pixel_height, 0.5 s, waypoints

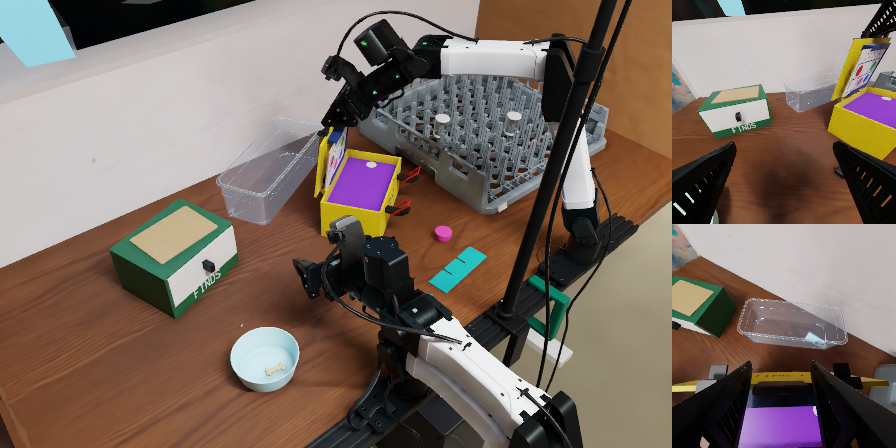R -9 629 1073, -72 65 24, 30 -2 95, 56. L -29 722 750, -62 16 77, 78 6 62, 96. Camera 881, 0 66 75, 100 0 0

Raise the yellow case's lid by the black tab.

R340112262499498502472 L321253159
